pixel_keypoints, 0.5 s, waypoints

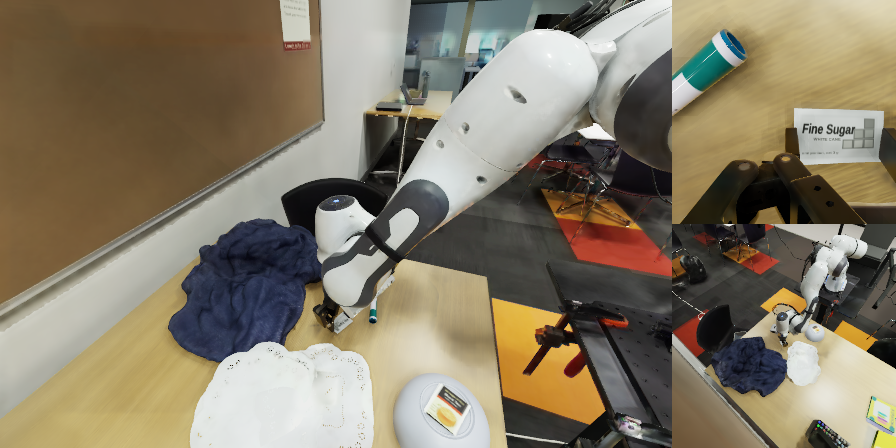R 8 246 708, 2 83 55, -72 40 -57, 55. Camera 604, -1 -84 -55

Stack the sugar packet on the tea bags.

R527592357531642357520656386
